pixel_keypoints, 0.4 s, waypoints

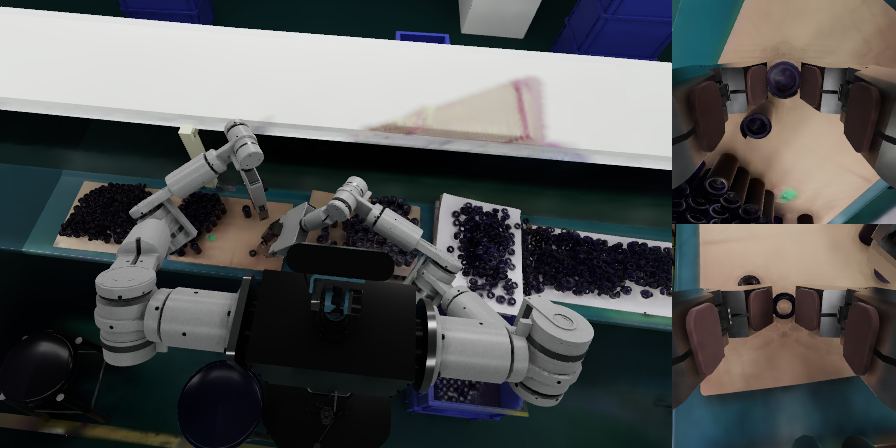R -259 69 1418, -59 23 77, 27 -84 46, 21. L -280 -44 1471, -2 47 88, 40 81 -43, 32. Camera 1309, 2 -48 -88

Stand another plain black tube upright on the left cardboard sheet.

R445517496425541492432515502 L420457500429494497422470503
